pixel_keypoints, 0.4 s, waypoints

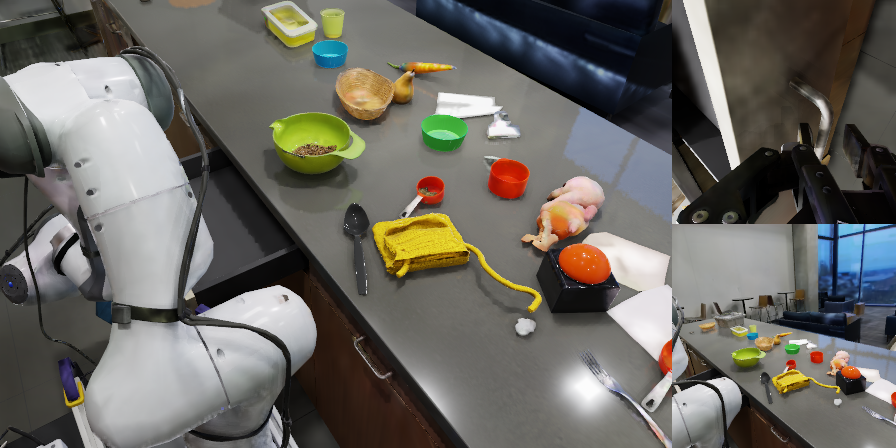R -445 85 1180, 28 -5 96, -60 77 21, 30. Camera 786, 0 -72 -69

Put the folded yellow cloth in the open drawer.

R261560453307535457294564459
